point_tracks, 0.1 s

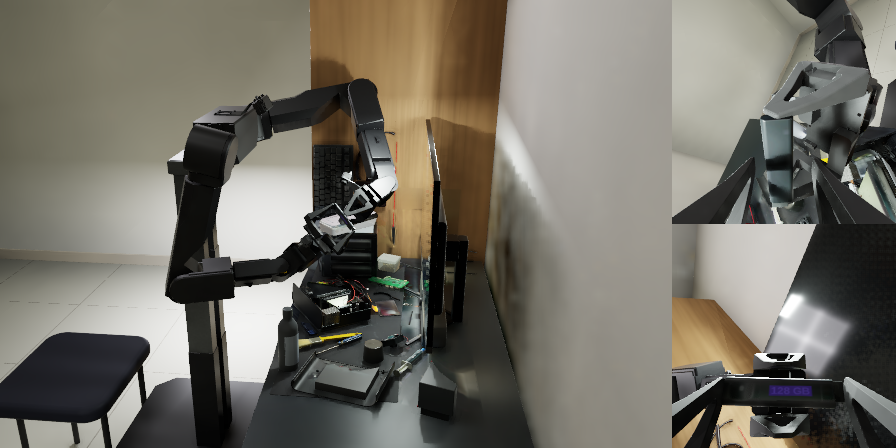R 14 -11 1742, 74 -64 -21, 61 77 -19, 92. L 26 -20 1753, -70 50 -52, -29 46 84, 45. Camera 884, 0 -94 -34
0: (309.3, 247.5, 1.768)
1: (328.6, 204.5, 1.753)
2: (353.5, 235.6, 1.732)
10: (374.0, 196.0, 1.814)
11: (341.7, 222.1, 1.780)
12: (348.9, 211.0, 1.725)

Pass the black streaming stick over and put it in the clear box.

0: (309.3, 247.5, 1.768)
1: (329.7, 206.0, 1.752)
2: (352.3, 234.2, 1.733)
10: (373.9, 196.0, 1.814)
11: (341.7, 222.1, 1.780)
12: (348.9, 211.0, 1.725)
